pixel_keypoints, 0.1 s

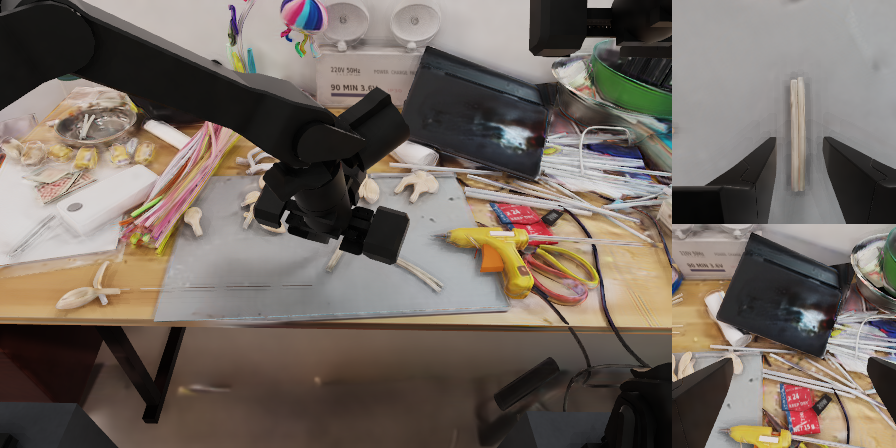R 277 -192 468, -1 -4 100, 100 0 1, 86. L 1 24 584, 13 43 89, 92 28 -27, 28. Camera 456, 2 -72 -69

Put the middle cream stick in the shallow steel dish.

R838160500702239500797240500 L489471520517539517488525515
